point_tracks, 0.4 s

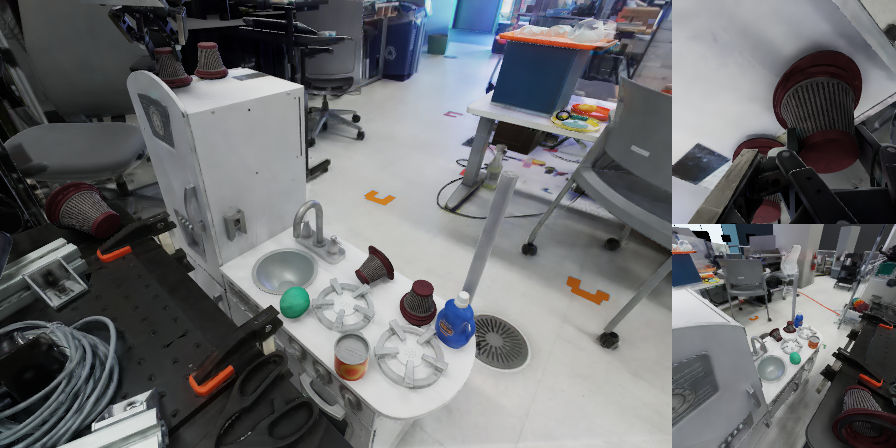R -364 -361 725, -4 52 85, -100 0 -5, 47. Camera 595, 3 -81 -59
0: (140.5, -6.8, 0.623)
1: (181.8, 55.4, 0.726)
2: (149.6, 54.6, 0.723)

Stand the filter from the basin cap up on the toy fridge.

0: (138.0, -9.4, 0.627)
1: (170.8, 52.2, 0.730)
2: (158.0, 51.9, 0.730)
